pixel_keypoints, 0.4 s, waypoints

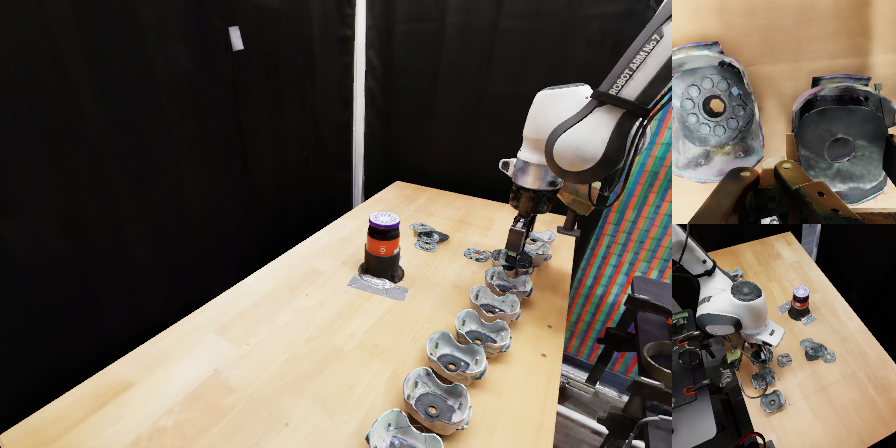R 396 67 726, 1 89 46, -64 36 -68, 55. Camera 442, 0 -89 -46

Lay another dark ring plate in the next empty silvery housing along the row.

R689477506679543498671559513
